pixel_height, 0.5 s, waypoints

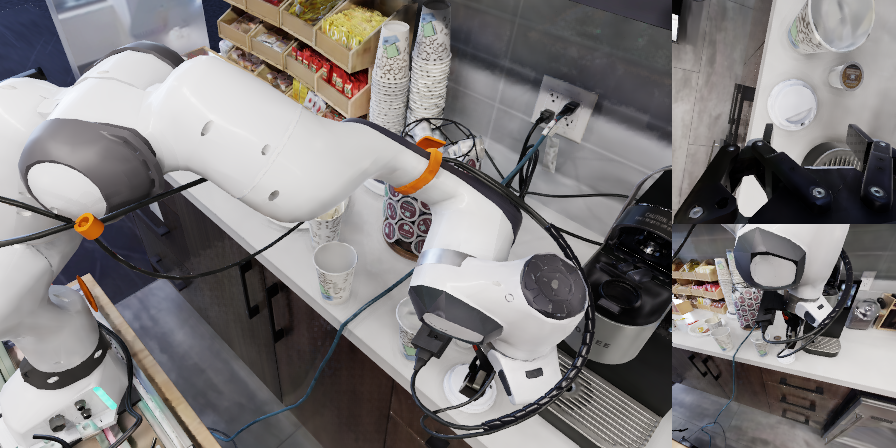R 226 719 441, 3 94 33, 54 -29 79, 76. Camera 863, 0 69 72, 100 0 0

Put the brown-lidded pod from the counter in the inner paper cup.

R474303121464415489486
